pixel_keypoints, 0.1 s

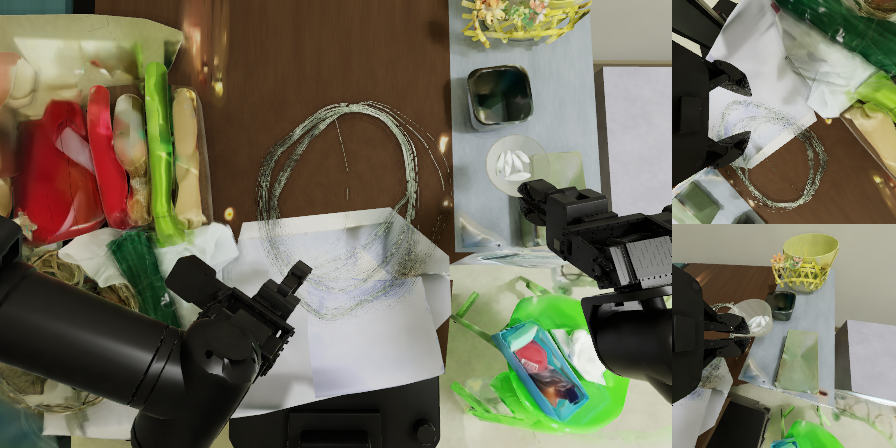R 303 -50 698, -9 -35 93, 17 92 36, 3. L -77 112 740, 13 -10 99, 56 -82 -15, 68. Camera 852, 0 -11 -99

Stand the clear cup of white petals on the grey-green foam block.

R737500509693453509693468507 L436628500470565499441630501
